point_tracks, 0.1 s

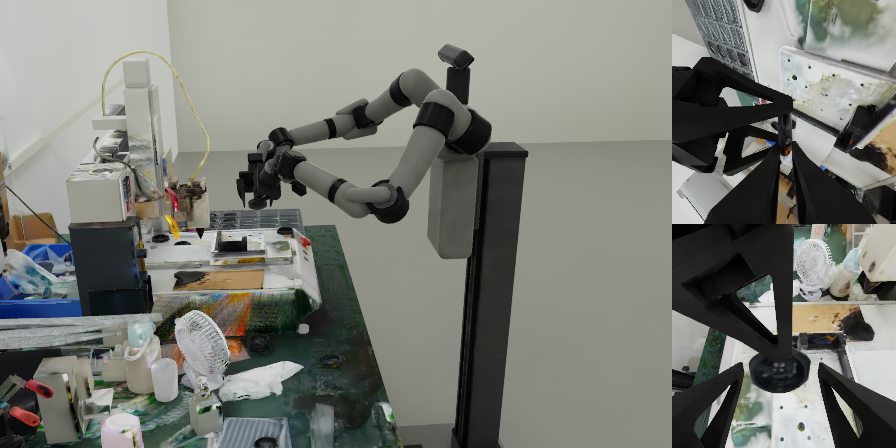R -223 -61 2001, 6 82 -57, -100 4 -6, 70. L -219 -71 1974, -43 54 72, 8 82 -57, 11. Camera 933, 0 -94 -34
0: (257.4, 169.8, 2.070)
1: (273.4, 202.1, 2.004)
2: (241.5, 203.2, 1.999)
10: (273.5, 173.2, 1.887)
11: (257.7, 203.1, 1.965)
12: (257.5, 194.3, 1.982)

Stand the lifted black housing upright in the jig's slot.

0: (257.3, 166.1, 2.077)
1: (273.6, 198.2, 2.011)
2: (241.0, 199.3, 2.006)
10: (273.5, 173.2, 1.887)
11: (257.7, 201.5, 1.968)
12: (257.5, 195.8, 1.979)
